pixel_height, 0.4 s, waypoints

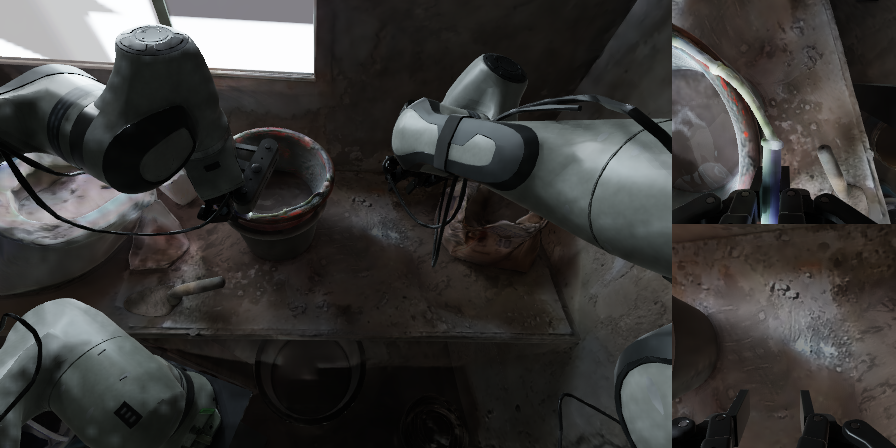R 176 589 523, -19 96 21, 98 20 0, 41. L -169 537 397, 4 100 9, -30 10 -95, 14. Camera 847, 4 82 57, 100 -5 0

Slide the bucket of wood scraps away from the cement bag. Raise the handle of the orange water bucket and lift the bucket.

R400187257500500500501 L231211310501499501526
